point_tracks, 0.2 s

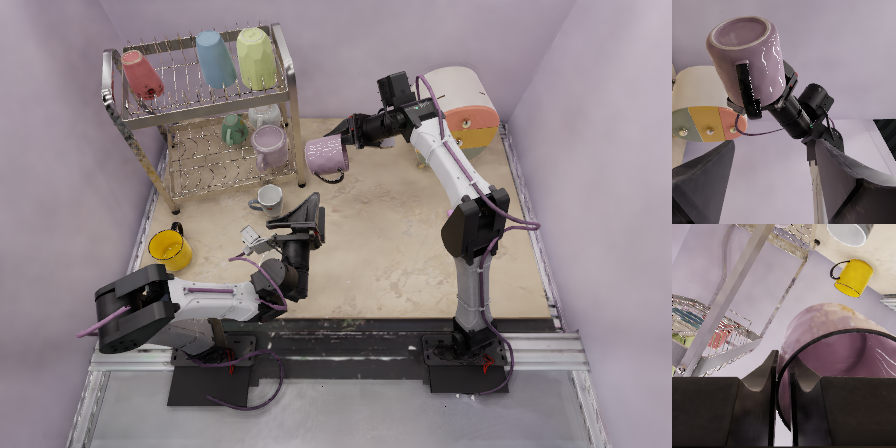R -12 -203 885, -76 10 65, 14 99 2, 7. L -45 -40 792, 2 -93 37, -12 -37 -92, 67. Camera 954, 1 -49 -87
0: (372.3, 125.4, 0.808)
1: (330.4, 133.4, 0.885)
2: (332.0, 144.6, 0.886)
10: (312.7, 259.5, 0.748)
11: (311.3, 196.6, 0.752)
12: (318.4, 213.5, 0.833)

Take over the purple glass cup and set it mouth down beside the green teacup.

0: (378.4, 119.1, 0.778)
1: (332.2, 126.3, 0.848)
2: (333.2, 135.1, 0.849)
10: (313.0, 259.6, 0.750)
11: (312.0, 196.8, 0.754)
12: (318.5, 213.8, 0.835)
